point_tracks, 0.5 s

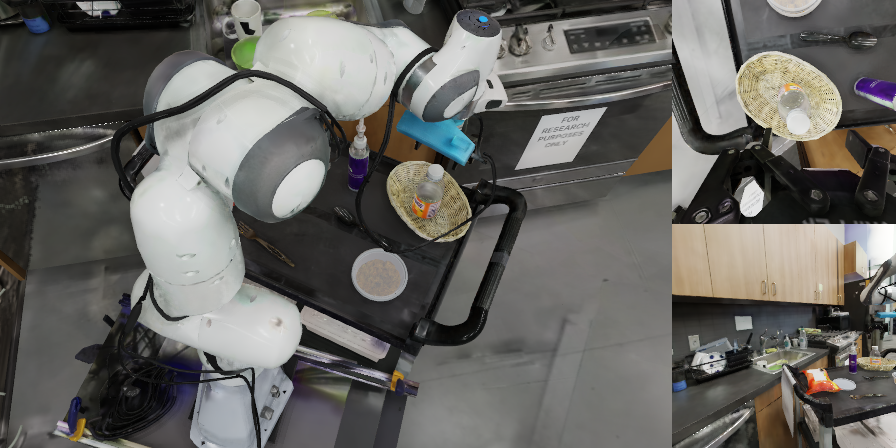R 205 -137 1089, -2 48 88, -83 -50 26, 84. Camera 1078, 0 -51 -86
0: (448.4, 118.4, 0.984)
1: (458.8, 169.0, 1.075)
2: (414.3, 145.1, 1.102)

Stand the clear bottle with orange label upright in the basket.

0: (449.0, 118.5, 0.985)
1: (461.0, 170.2, 1.073)
2: (416.4, 147.2, 1.103)
